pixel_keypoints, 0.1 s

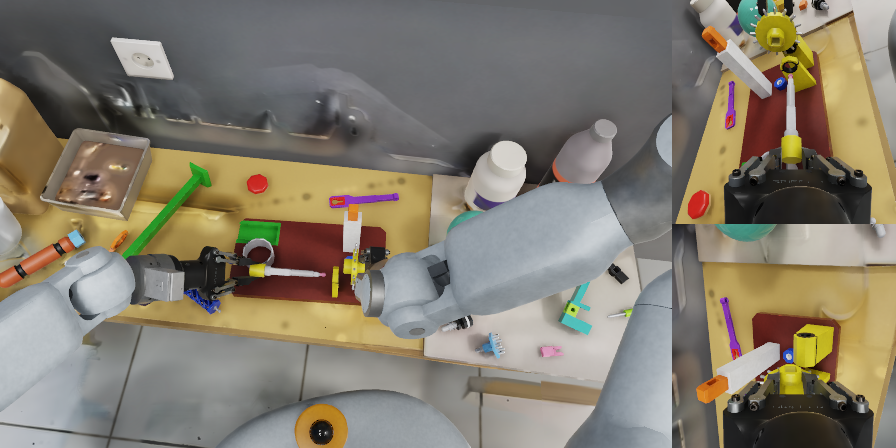R 45 78 939, -17 -4 98, -8 100 3, 26. L -150 86 988, 66 1 75, -6 100 4, 24. Camera 991, 0 -46 -89

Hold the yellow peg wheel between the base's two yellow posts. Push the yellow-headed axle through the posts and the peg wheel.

R538584509522560508521577507 L371574499425577498425561499
